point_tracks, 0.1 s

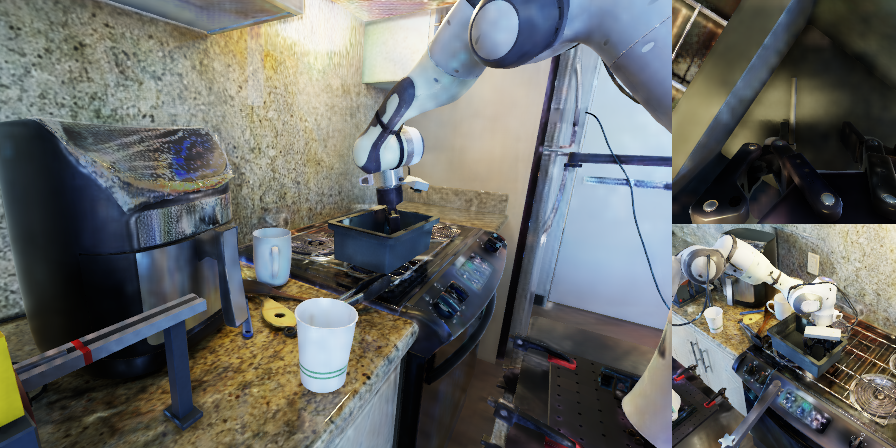R 176 51 969, 14 96 24, -6 25 -97, 51. Camera 319, 3 -97 -25
0: (390.7, 201.6, 0.941)
1: (393.6, 237.6, 1.004)
2: (396.3, 244.6, 0.935)

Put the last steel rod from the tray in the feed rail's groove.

0: (389.7, 202.0, 0.946)
1: (392.5, 237.8, 1.009)
2: (395.1, 244.8, 0.941)
